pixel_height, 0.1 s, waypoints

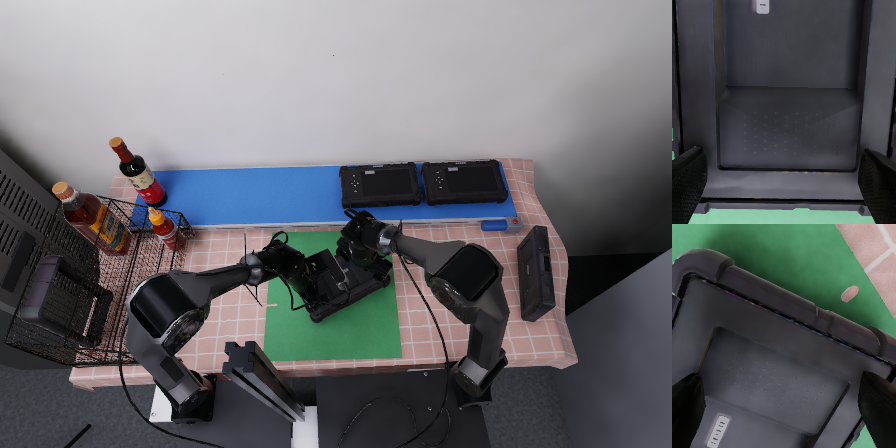R 53 912 421, 6 100 6, 81 -2 -59, 83. L -77 912 359, 17 98 9, 47 0 -88, 83. Camera 965, -2 86 51, 100 2 0

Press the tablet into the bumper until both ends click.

R367270047492501495501 L309296043492501507501
